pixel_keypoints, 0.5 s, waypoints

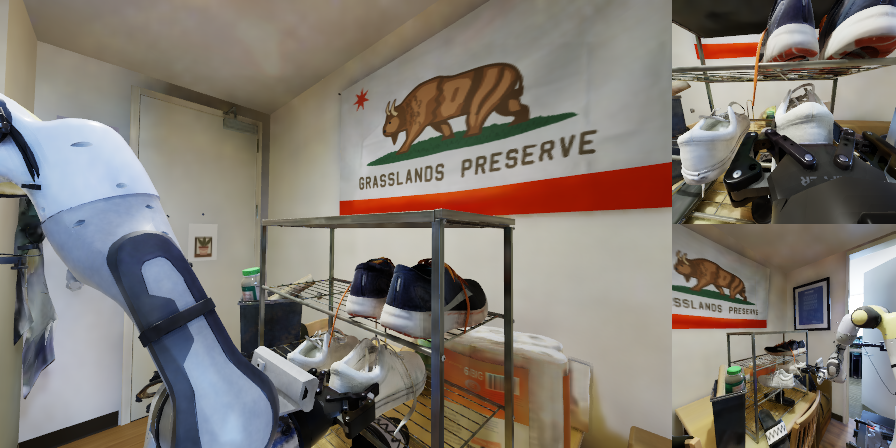R 42 288 505, 69 -7 72, 72 0 -69, 85. Camera 594, 2 -100 3

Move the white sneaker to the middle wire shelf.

R498772607529714555554734611
